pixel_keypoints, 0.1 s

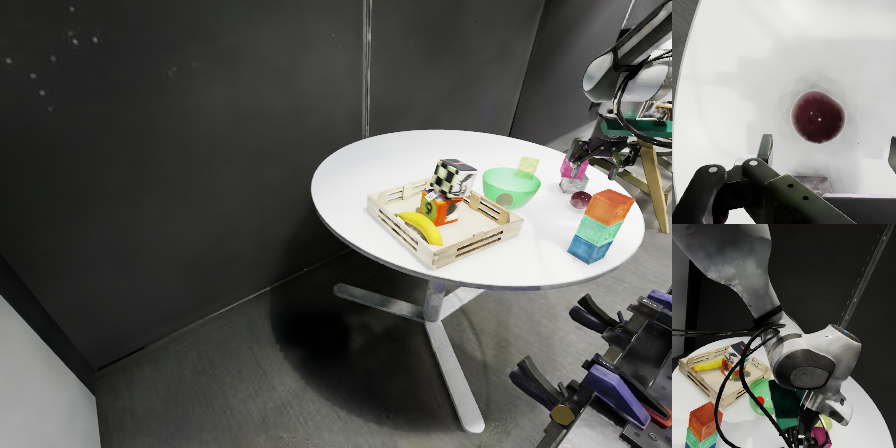R 695 -126 879, 4 83 55, -96 -13 27, 83. Camera 525, -4 -82 -57

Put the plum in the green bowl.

R773370501777437504730432504
